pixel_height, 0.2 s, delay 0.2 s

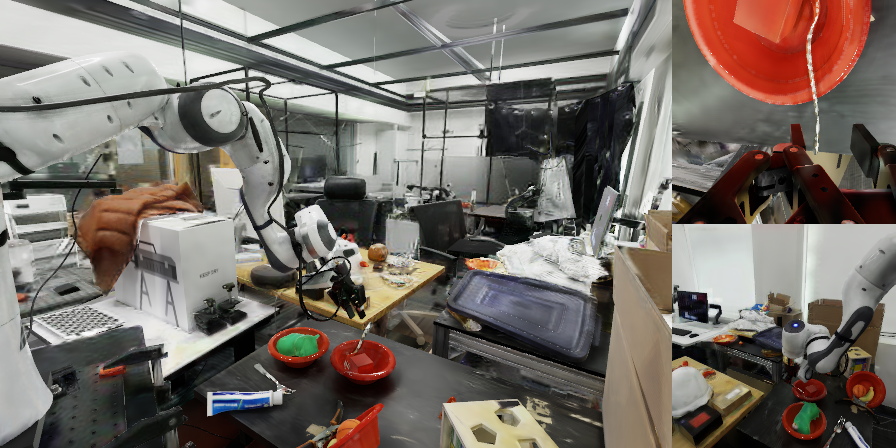R 60 451 885, 42 91 -7, -65 35 68, 40. Camera 577, 0 20 98, 100 0 0

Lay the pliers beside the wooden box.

R367326083499498503501
